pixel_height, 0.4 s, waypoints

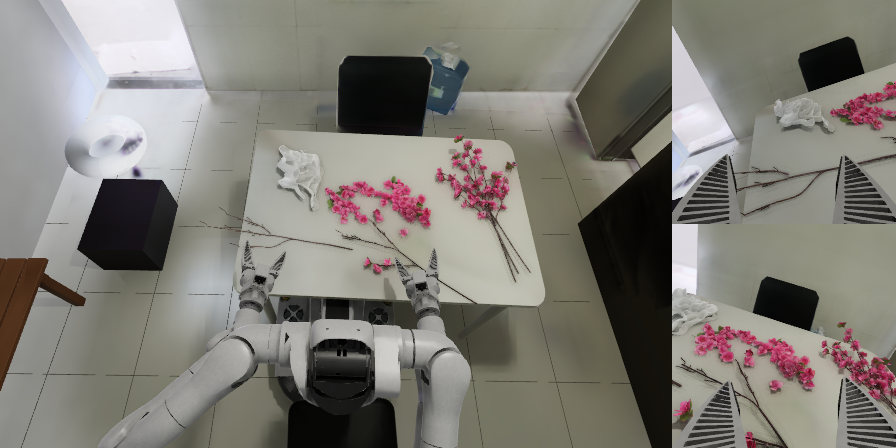R 297 1185 542, 1 35 94, 95 -31 10, 119. L -207 1180 559, 5 34 94, 94 29 -16, 119. Camera 1367, 2 87 49, 100 -2 0

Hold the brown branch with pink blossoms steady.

R416257154486480499467 L266249187500500500477
